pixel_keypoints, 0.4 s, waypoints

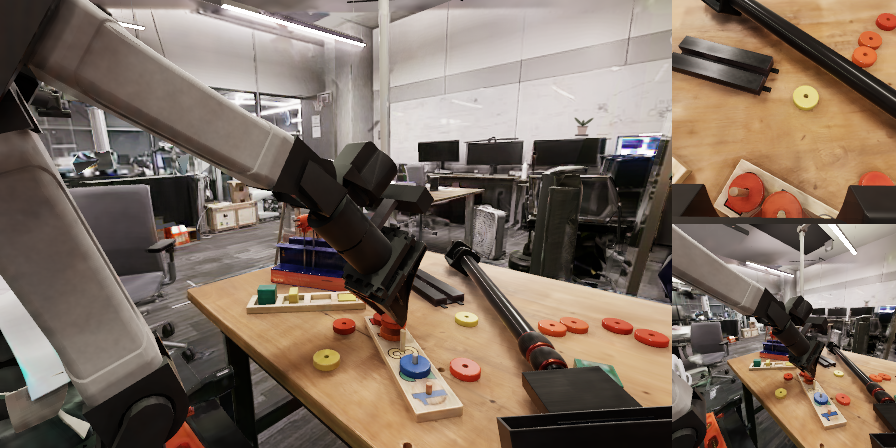R 78 130 478, 59 59 55, 59 15 -80, 32. Camera 276, -3 -98 -21

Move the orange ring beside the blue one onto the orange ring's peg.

R508581507550637481560645535
